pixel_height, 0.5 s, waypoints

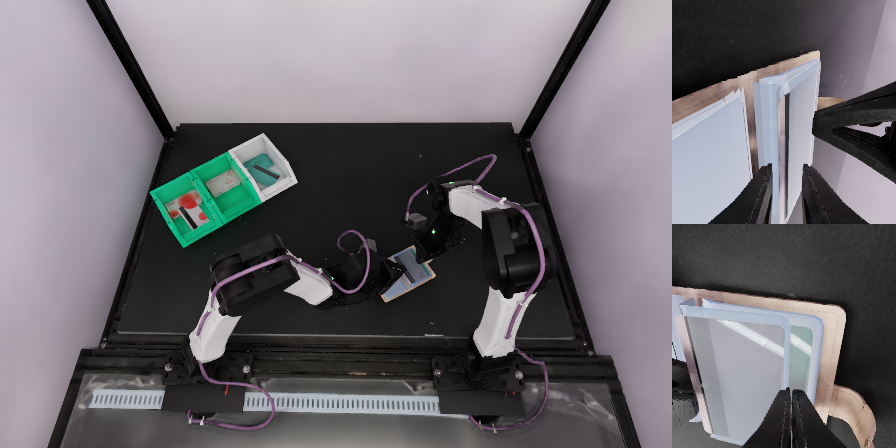R 200 934 446, -27 95 -17, 82 32 47, 0. L 143 932 411, 77 50 40, 44 -87 23, 15. Camera 956, -2 86 51, 100 2 0

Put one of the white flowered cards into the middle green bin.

R420260015498498501500 L399272021499500502496
